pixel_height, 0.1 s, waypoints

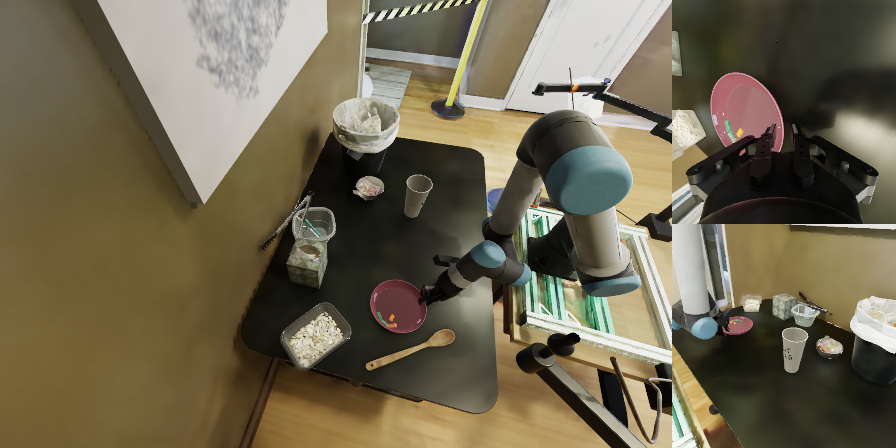R 296 956 424, -42 91 -8, 90 42 10, 24. Camera 985, -1 79 62, 100 1 0

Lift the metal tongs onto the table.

R427297055501500500501
